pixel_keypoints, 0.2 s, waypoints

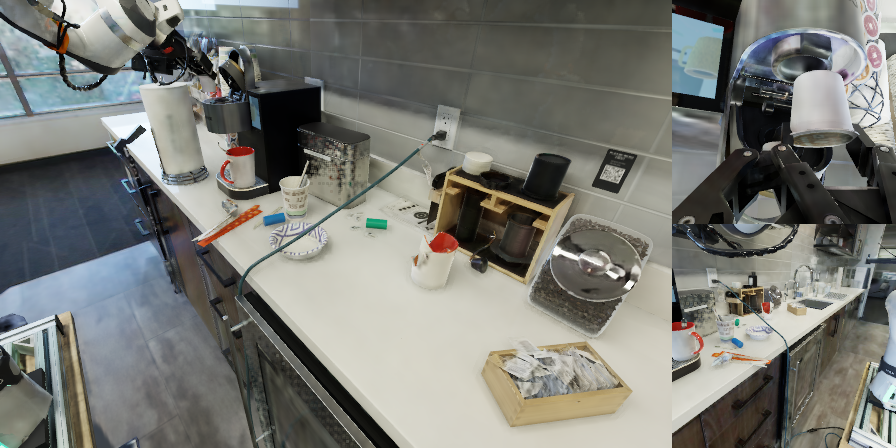R -383 -445 979, 36 20 91, -87 -27 41, 44. Camera 519, 2 -85 -53

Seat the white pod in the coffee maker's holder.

R340236502376278509370277493
